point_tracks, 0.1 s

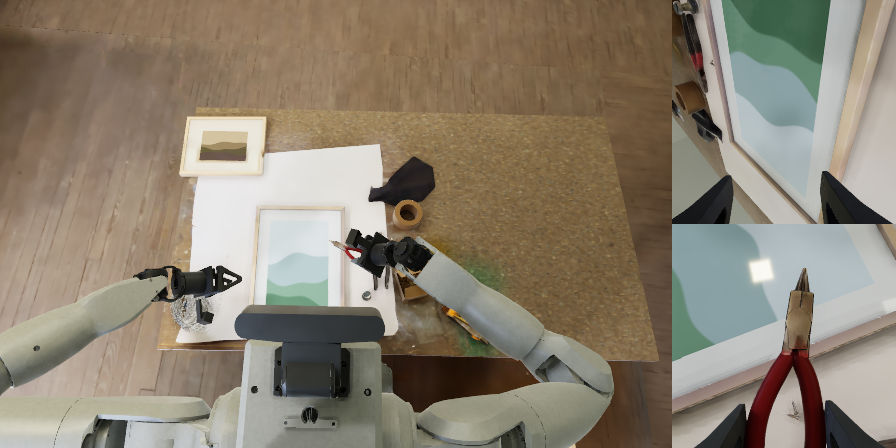R 59 84 1217, -57 5 82, 38 -87 32, 40. L -273 151 1176, 73 5 68, -67 26 70, 46. Camera 1284, 0 -35 -94
0: (386.7, 254.8, 1.119)
1: (353.6, 264.5, 1.207)
2: (361.6, 244.9, 1.226)
10: (190.0, 283.1, 1.094)
11: (226.9, 283.2, 1.199)
12: (239.6, 278.9, 1.153)

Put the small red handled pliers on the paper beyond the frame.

0: (379.5, 244.9, 1.126)
1: (349.5, 249.6, 1.220)
2: (351.9, 243.1, 1.226)
10: (190.0, 283.2, 1.095)
11: (226.9, 283.2, 1.200)
12: (239.7, 279.0, 1.153)
